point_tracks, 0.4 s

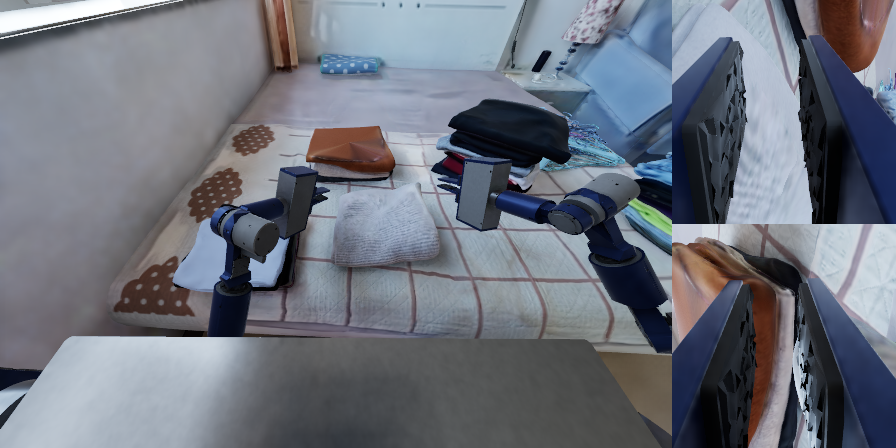R 309 -118 623, -20 -36 91, 9 92 39, 11. L -36 -85 613, 46 -27 84, 26 -87 -42, 15. Base. Camera 539, 2 -65 -76
0: (477.3, 192.4, 0.514)
1: (444.7, 177.2, 0.617)
2: (443.5, 188.0, 0.629)
10: (296.9, 201.5, 0.511)
11: (324.5, 187.8, 0.606)
12: (321.6, 199.3, 0.620)
base: (0.000, 0.000, 0.000)

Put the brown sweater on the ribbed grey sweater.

0: (476.4, 183.5, 0.514)
1: (444.0, 169.8, 0.618)
2: (442.8, 180.6, 0.629)
10: (294.4, 195.4, 0.511)
11: (323.4, 183.1, 0.604)
12: (320.5, 194.3, 0.618)
